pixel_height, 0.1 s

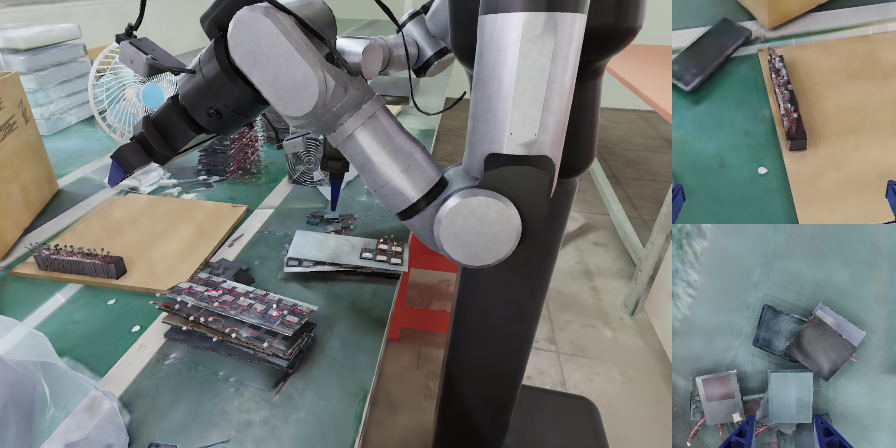R -6 422 839, -14 98 -12, 2 13 99, 31. L -255 231 570, -76 57 32, 39 1 92, 103. Camera 461, 0 49 87, 100 0 0

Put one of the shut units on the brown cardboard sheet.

R332210024498502499499
